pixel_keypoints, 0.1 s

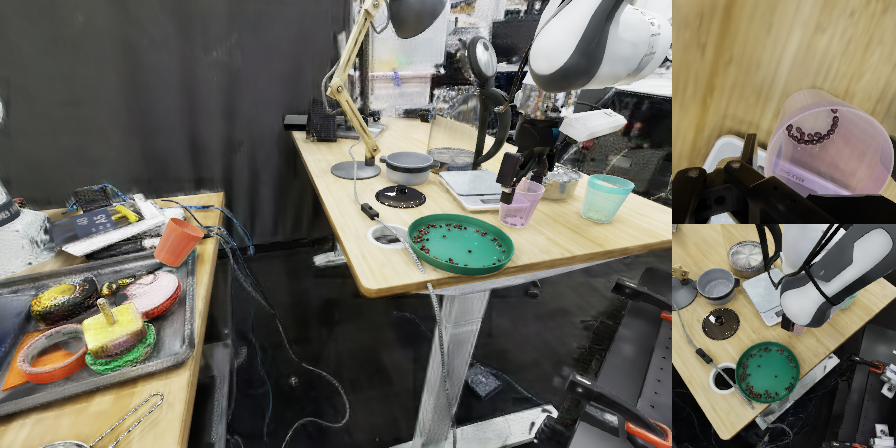R 374 -52 662, 2 87 49, -85 27 -45, 89. Camera 341, -1 -87 -49

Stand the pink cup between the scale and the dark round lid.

R698375500697453500665472500
